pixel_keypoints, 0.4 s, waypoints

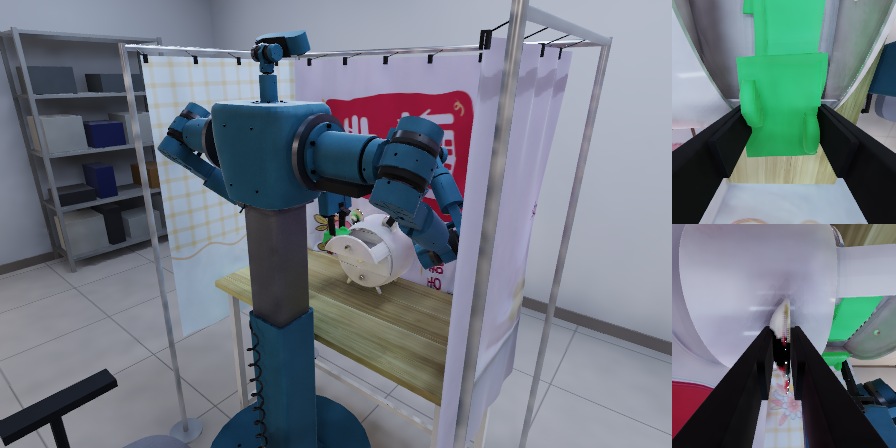R 196 -8 1421, -41 68 61, -64 27 -72, 12. L 5 20 1449, 7 96 28, -59 27 -76, 50. Camera 750, 0 -94 -34

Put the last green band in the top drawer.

R573460500557496497554498503 L511465479503516494512509489
